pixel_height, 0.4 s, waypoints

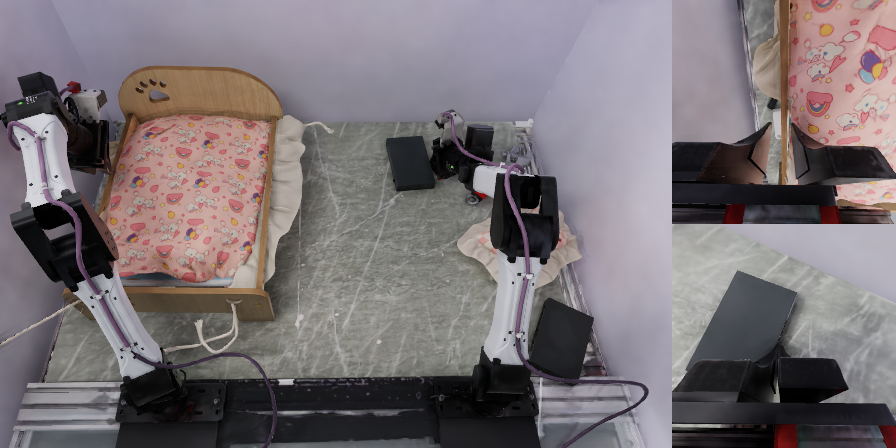R 278 950 768, -40 54 74, 88 1 47, 0. L -484 802 620, 1 89 46, 100 -1 0, 31. Camera 969, 2 86 52, 100 -3 0

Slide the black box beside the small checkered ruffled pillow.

R427162027501501501514 L101167167500500500499
